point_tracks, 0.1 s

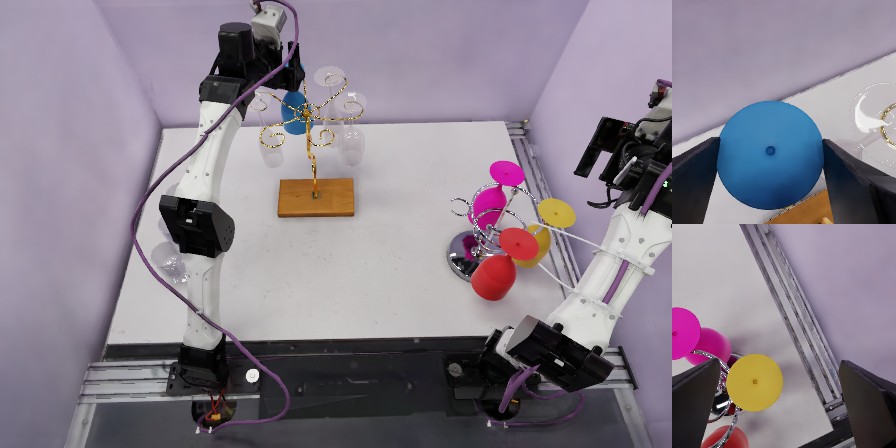R 493 -99 725, 35 -39 85, 92 33 -23, 90. L -113 -357 939, 44 -58 69, 90 34 -29, 75. Camera 954, -2 -53 -84
0: (632.3, 189.9, 0.623)
1: (581.6, 159.2, 0.738)
2: (648.1, 177.5, 0.713)
10: (257.1, 86.6, 0.856)
11: (305.0, 73.3, 0.925)
12: (269.3, 63.9, 0.952)

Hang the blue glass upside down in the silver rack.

0: (632.2, 189.8, 0.623)
1: (581.4, 159.1, 0.738)
2: (648.3, 177.6, 0.713)
10: (258.3, 82.3, 0.837)
11: (299.2, 64.4, 0.908)
12: (278.5, 58.5, 0.923)
